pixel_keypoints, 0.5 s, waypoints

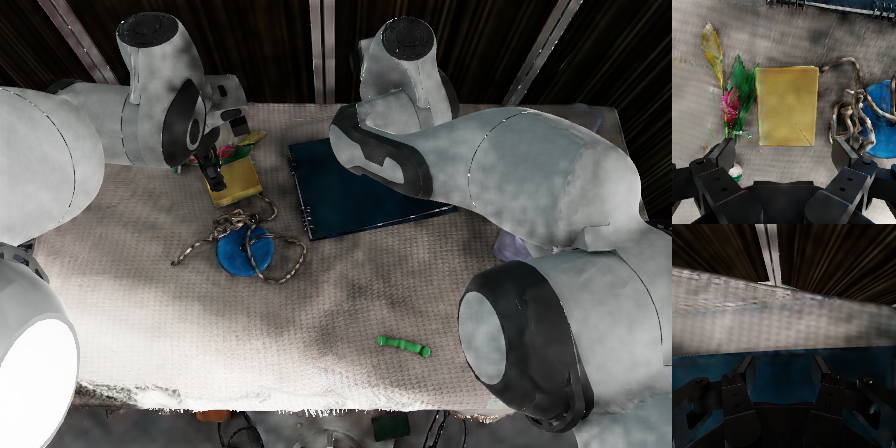R 74 -201 939, -6 12 99, 98 -18 8, 51. L -222 -105 852, -1 37 93, 36 87 -34, 85. Camera 851, 1 -37 -93

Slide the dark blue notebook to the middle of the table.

R544313507517351506554342506 L361357506387449505371377505
